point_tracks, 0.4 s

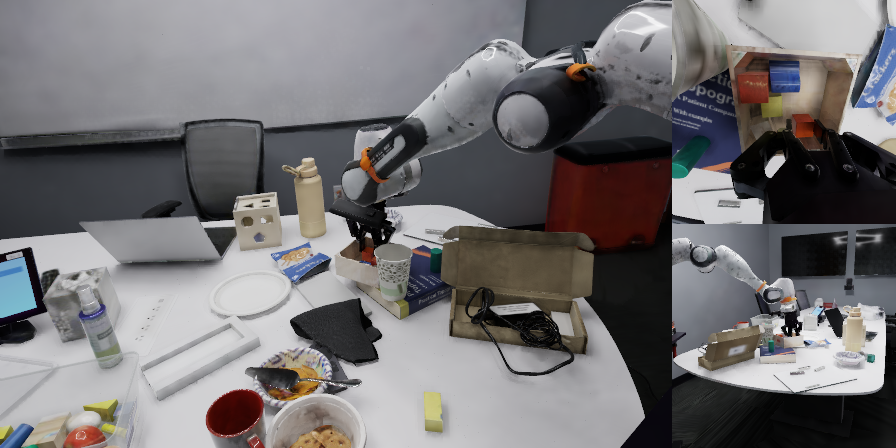R 90 71 1105, 1 84 54, -83 -29 48, 39. Camera 607, -8 -91 -41
0: (370.6, 212.3, 1.040)
1: (378.9, 253.9, 1.091)
2: (359.8, 246.8, 1.119)

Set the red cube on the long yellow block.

0: (370.0, 213.5, 1.044)
1: (378.1, 254.7, 1.096)
2: (359.0, 247.5, 1.124)
